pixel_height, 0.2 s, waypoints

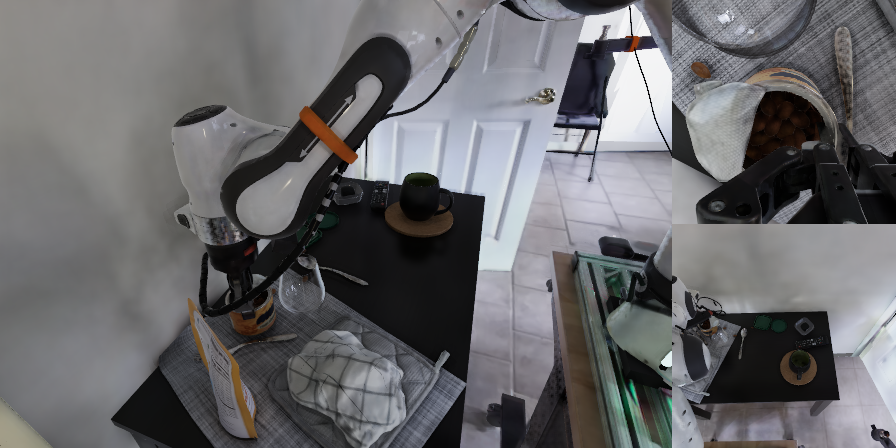R -169 474 462, 2 100 0, 18 -1 -98, 10. Camera 545, -2 54 84, 100 3 0

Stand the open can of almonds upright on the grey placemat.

R243314063501504502490
